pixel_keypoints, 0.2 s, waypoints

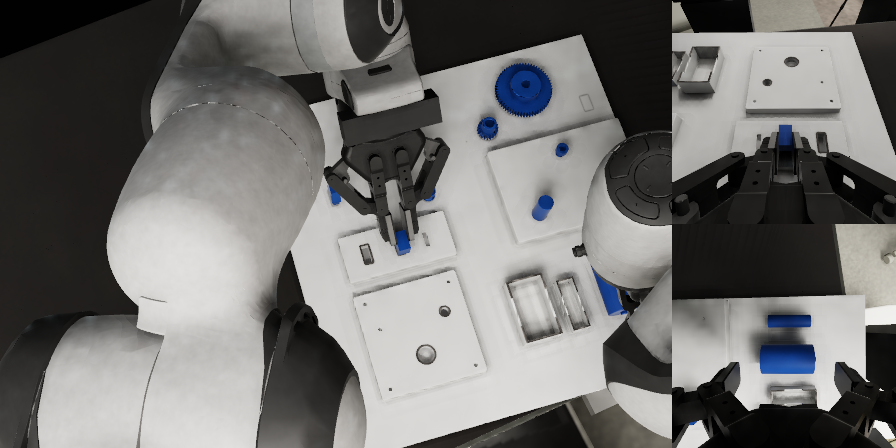R 281 49 981, 20 25 95, 25 92 -29, 85. L 64 0 1027, 19 87 46, -96 26 -8, 12. Camera 1017, 0 -30 -95

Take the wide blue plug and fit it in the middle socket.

R794534500767505499800647501 L541343504552504505570496504
